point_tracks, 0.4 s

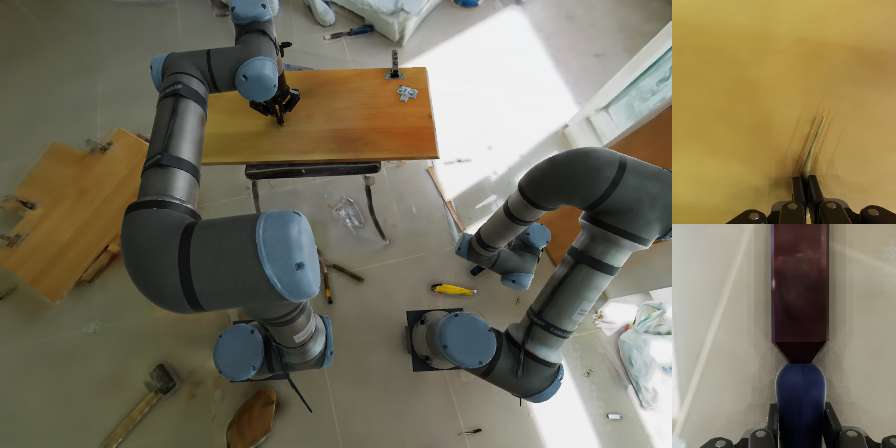R 576 132 1239, 2 33 94, 57 77 -28, 32. L -152 -289 906, 3 36 93, 98 -17 4, 7. Camera 1250, -2 -33 -94
0: (505.7, 251.4, 1.126)
1: (485.9, 254.0, 1.246)
2: (495.8, 265.3, 1.232)
10: (270.8, 84.8, 0.794)
11: (284.9, 117.1, 0.906)
12: (275.1, 118.7, 0.905)

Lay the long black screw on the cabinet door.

0: (505.7, 251.4, 1.126)
1: (483.6, 251.2, 1.250)
2: (498.3, 268.1, 1.228)
10: (270.9, 85.0, 0.795)
11: (288.4, 116.9, 0.907)
12: (271.6, 119.5, 0.905)
